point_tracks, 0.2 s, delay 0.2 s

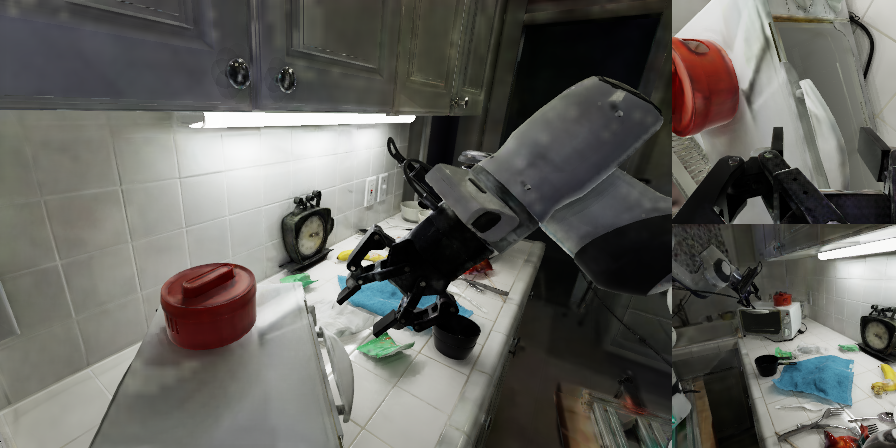R 32 112 413, -67 66 34, 72 68 12, 55. Camera 489, 4 -94 -34
0: (435.1, 253.0, 0.372)
1: (339.7, 293.1, 0.408)
2: (382.4, 331.6, 0.417)

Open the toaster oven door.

0: (436.5, 269.7, 0.369)
1: (339.1, 314.7, 0.392)
2: (382.8, 350.5, 0.408)
